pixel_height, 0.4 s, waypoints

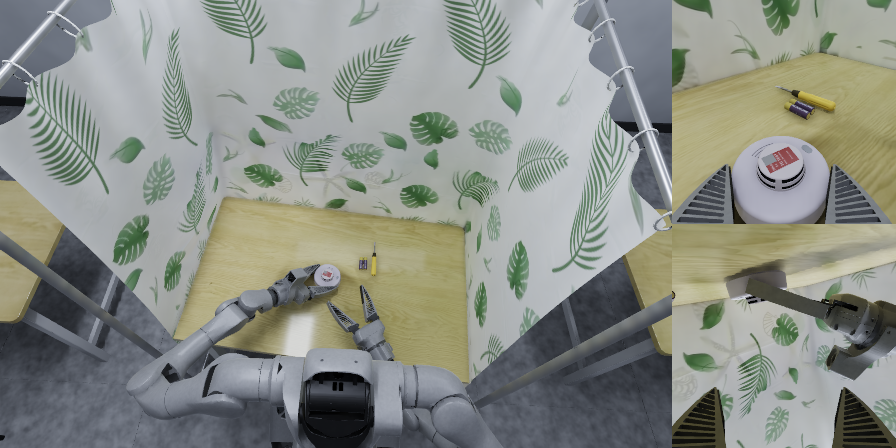R 46 1239 506, -50 -14 86, -83 -21 -52, 119. L -23 1356 625, 69 51 52, 60 -1 -80, 97. Camera 1381, 1 85 53, 100 -1 0

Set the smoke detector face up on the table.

R346296142500500500501 L326277026501500499472
